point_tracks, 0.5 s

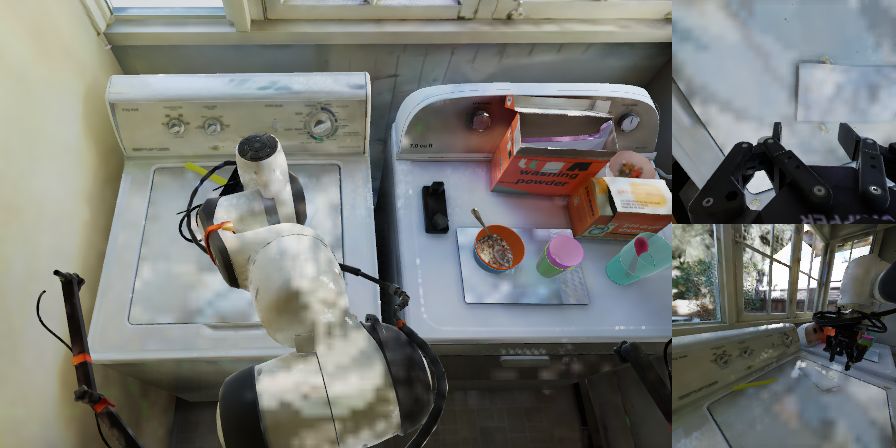R -134 27 1083, -1 46 89, 38 -82 43, 60. Camera 1090, 1 -45 -89
0: (272.7, 210.5, 0.976)
1: (270.5, 250.1, 1.066)
2: (285.7, 221.3, 1.100)

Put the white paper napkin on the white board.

0: (272.8, 209.3, 0.980)
1: (270.7, 248.5, 1.070)
2: (286.1, 220.3, 1.103)
